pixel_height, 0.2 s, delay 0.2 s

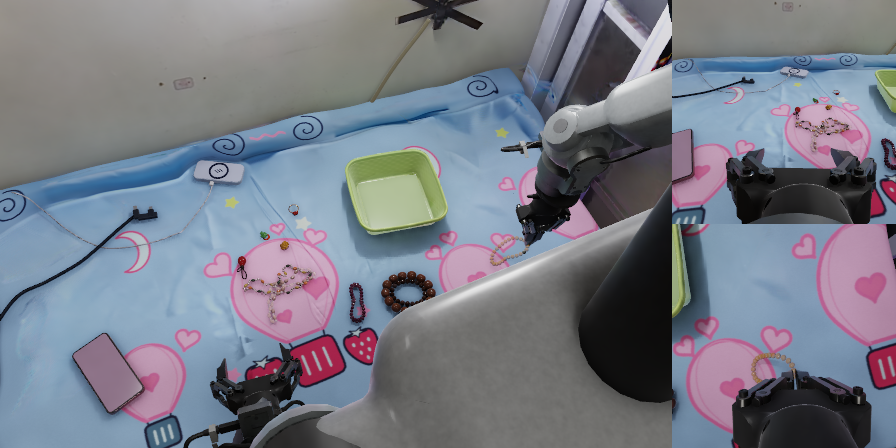R 368 986 578, 1 100 -1, 99 -1 13, 6. L -131 912 330, -21 57 79, 96 -1 27, 89. Camera 1041, 0 85 53, 100 0 0

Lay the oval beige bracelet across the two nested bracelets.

R492246099501509501494
